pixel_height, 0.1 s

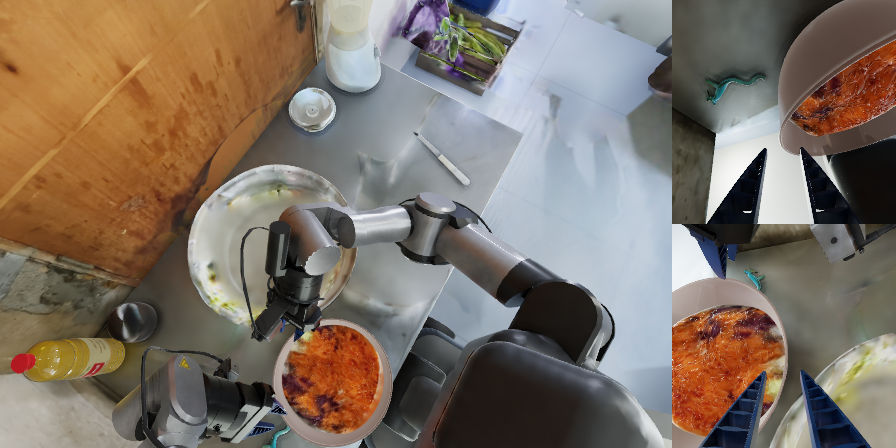R -101 799 10, -19 80 -56, -84 17 52, 33. L -121 801 -162, 48 83 -27, 69 -17 71, 33. Camera 965, 0 95 31, 100 0 0

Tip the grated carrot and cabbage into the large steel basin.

R290333163500499500499 L277420164500500500499
